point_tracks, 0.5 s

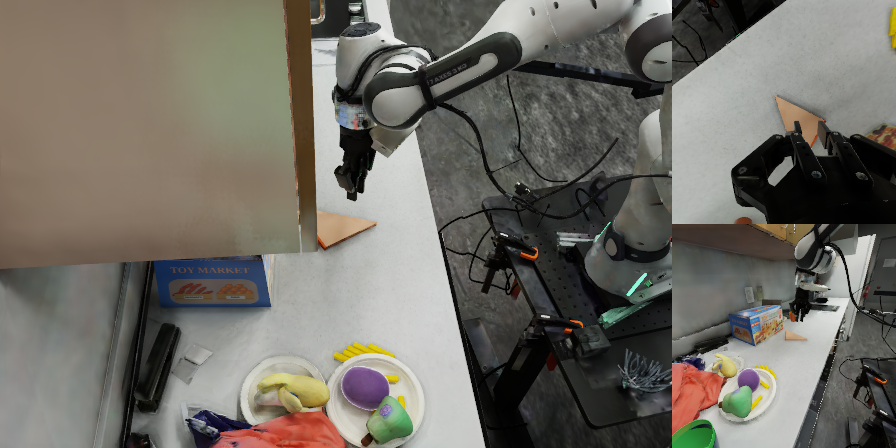R 41 -68 1260, -1 77 64, -51 54 -67, 28. Camera 1064, 1 -63 -78
0: (357.4, 141.3, 1.184)
1: (361.2, 185.2, 1.276)
2: (349.9, 197.0, 1.244)

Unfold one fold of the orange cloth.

0: (318.3, 142.0, 1.238)
1: (330.0, 188.7, 1.318)
2: (314.3, 197.8, 1.288)
